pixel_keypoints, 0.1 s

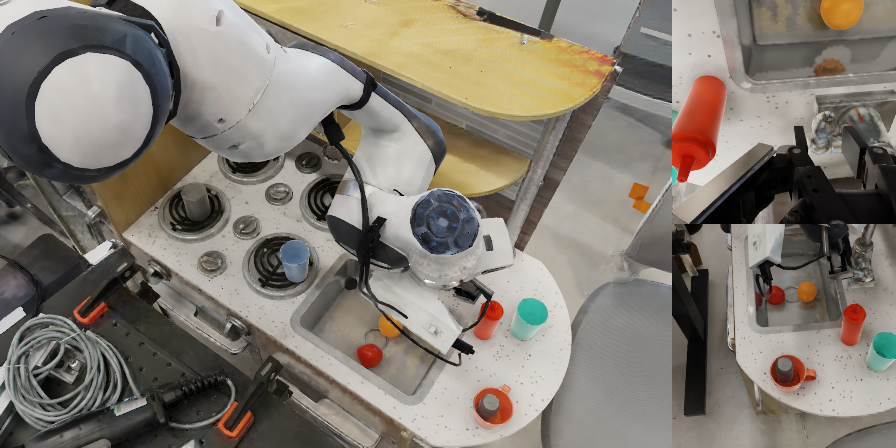R 160 85 927, 13 27 95, -80 -54 26, 33. Camera 896, 0 -58 -82

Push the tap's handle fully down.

R601554496605582502593571492
